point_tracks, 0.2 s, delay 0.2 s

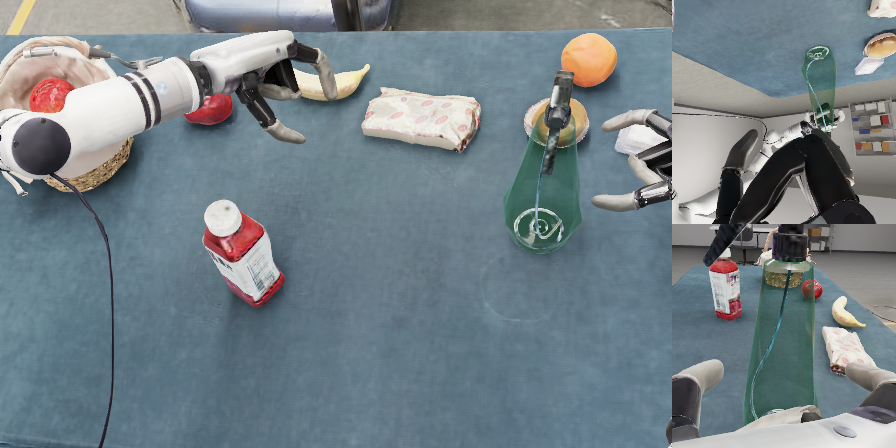R 304 -67 831, -90 -7 43, 26 -87 41, 87, tips -9 76 135, -20 152 147, -25 71 85, -41 83 72, -57 78 64. L -27 -123 832, 82 56 8, 51 -80 32, 56, tips 32 87 123, 55 134 139, 39 76 68, 54 84 58, 67 81 46. Camera 885, -14 -50 -85
0: (728.1, 168.4, 0.779)
1: (601.6, 205.8, 0.809)
2: (612.6, 125.2, 0.852)
3: (-0.009, 0.076, 0.135)
4: (-0.020, 0.152, 0.147)
5: (-0.025, 0.071, 0.085)
6: (-0.041, 0.083, 0.072)
7: (-0.057, 0.078, 0.064)
10: (222.9, 52.2, 0.822)
11: (329.8, 89.2, 0.844)
12: (294.2, 140.3, 0.820)
13: (0.032, 0.087, 0.123)
14: (0.055, 0.134, 0.139)
15: (0.039, 0.076, 0.068)
16: (0.054, 0.084, 0.058)
17: (0.067, 0.081, 0.046)

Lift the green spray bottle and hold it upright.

0: (728.0, 168.4, 0.778)
1: (601.5, 205.5, 0.809)
2: (612.5, 125.5, 0.852)
10: (239.3, 48.5, 0.822)
11: (345.1, 88.2, 0.839)
12: (309.2, 136.8, 0.816)
14: (0.055, 0.135, 0.139)
